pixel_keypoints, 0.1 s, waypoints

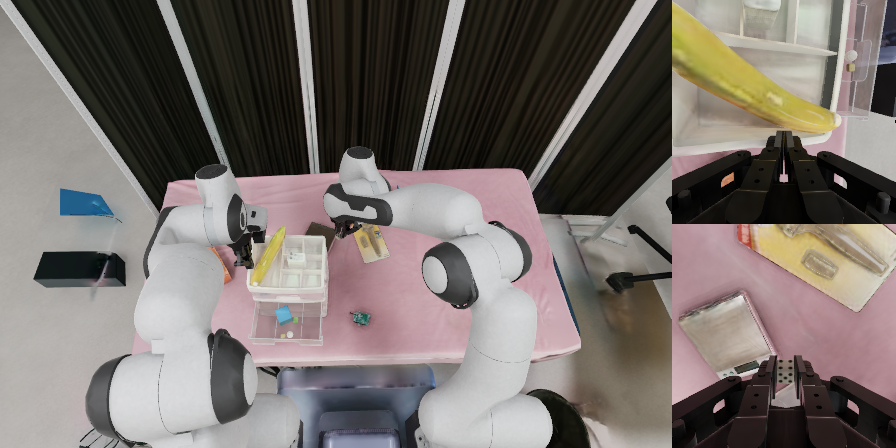R 16 24 1315, -14 65 74, 73 58 -37, 15. L -241 107 1120, 9 68 73, 2 73 -68, 2. Camera 1244, -2 -53 -85

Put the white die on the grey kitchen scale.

R502466514497500514502505518 L403517504414564505415558500
